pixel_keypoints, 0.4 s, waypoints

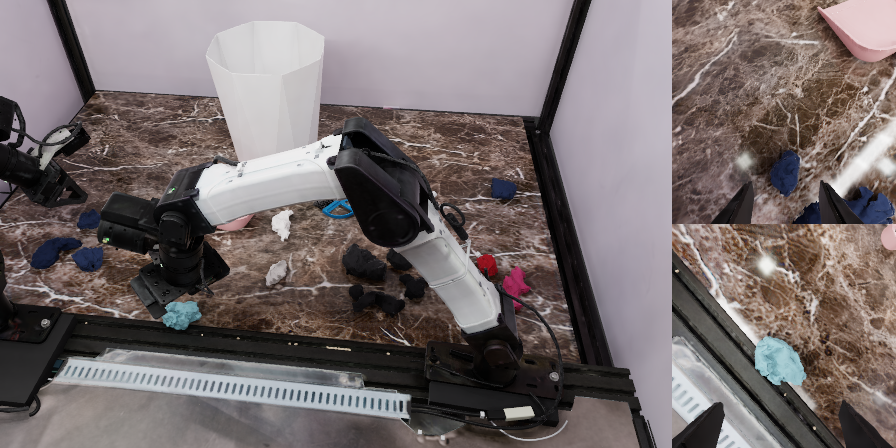R -242 109 880, -23 50 84, 74 -47 48, 83. L -489 -61 1050, 45 30 84, 68 50 -54, 44. Camera 767, 0 -72 -69

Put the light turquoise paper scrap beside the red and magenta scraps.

R336554549316649529366588539 L181415500247463501235441499
